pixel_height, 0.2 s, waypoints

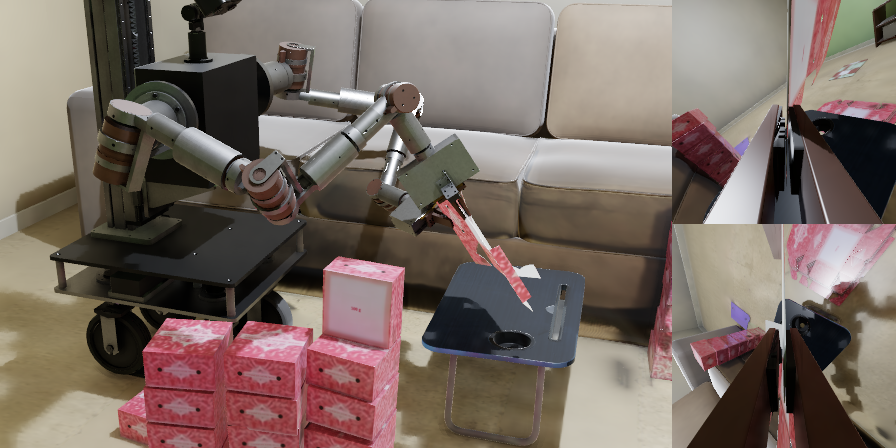R 262 537 1550, 56 83 1, -83 56 -4, 4. L 284 674 1872, 62 5 -79, -70 49 -52, 3. Camera 1142, 0 34 94, 100 0 0

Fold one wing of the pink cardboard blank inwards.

R463211605500500500501 L450221468500500500497
